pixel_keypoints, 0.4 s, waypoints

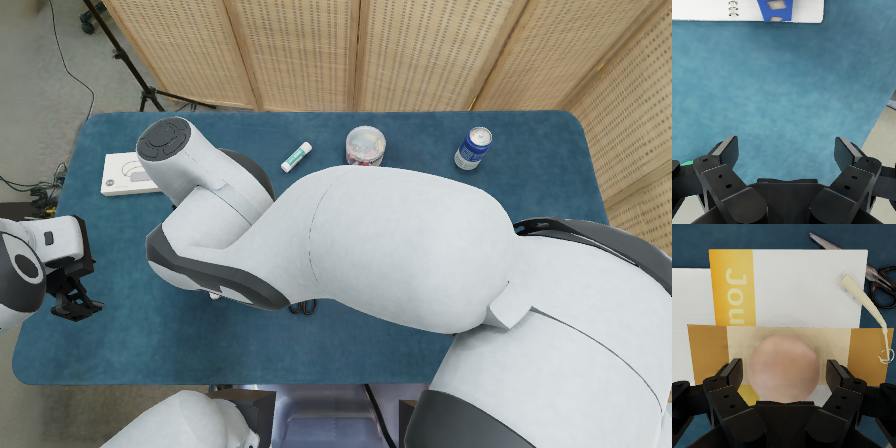R -213 17 739, -1 37 93, 40 85 -33, 75. L -445 110 660, 1 37 93, 40 85 -34, 85. Camera 839, 1 -37 -93

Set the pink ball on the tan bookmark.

R377472482388476487404543482 L209564500264627501254554499
